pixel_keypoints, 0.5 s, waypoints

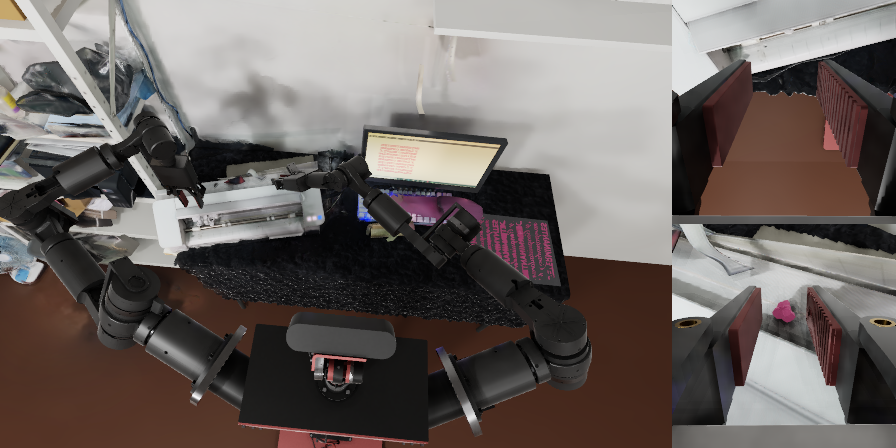R -194 -152 1399, -55 -10 83, 78 -41 47, 28. L -439 -65 1258, -2 46 89, 100 9 -3, 39. Camera 1352, 2 -46 -89

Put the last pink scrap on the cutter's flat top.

R462432485438437484452428488 L346436500369470500348467500
